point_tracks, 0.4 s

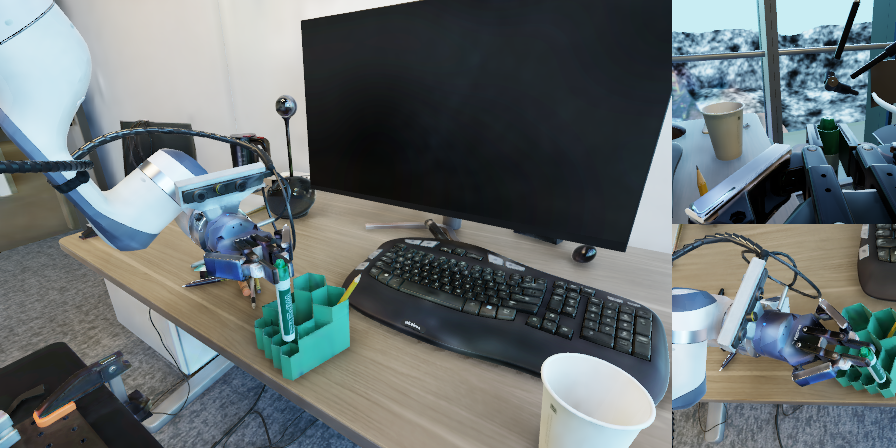R -71 58 447, 62 26 -75, -79 29 -55, 18. Camera 388, -4 -92 -38
0: (238.9, 241.9, 0.537)
1: (292.1, 265.0, 0.458)
2: (265.2, 276.0, 0.437)

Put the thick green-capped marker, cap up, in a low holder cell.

0: (240.8, 253.9, 0.545)
1: (288.0, 281.0, 0.462)
2: (274.1, 287.2, 0.450)
